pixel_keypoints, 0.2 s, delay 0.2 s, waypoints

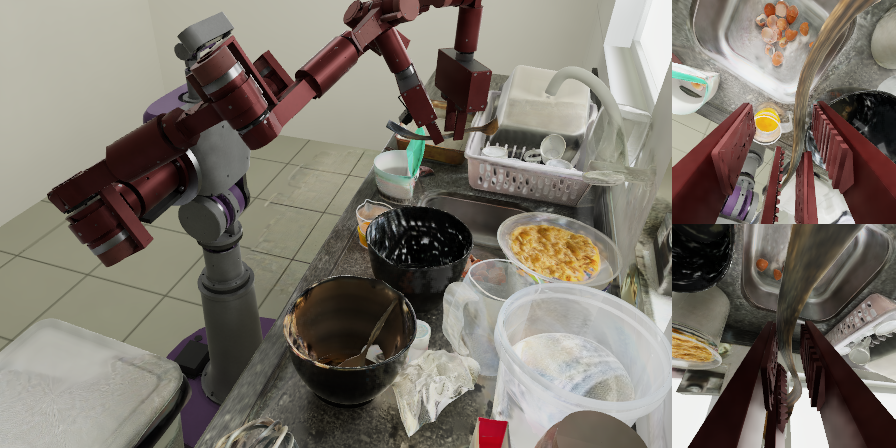R 222 -195 1191, 50 71 50, -2 -57 82, 14. L 262 -209 1199, -1 82 57, 25 55 -80, 37. Camera 975, 0 -83 -56

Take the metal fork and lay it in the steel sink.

R577302500600373505598367496 L624282500619363512615358487
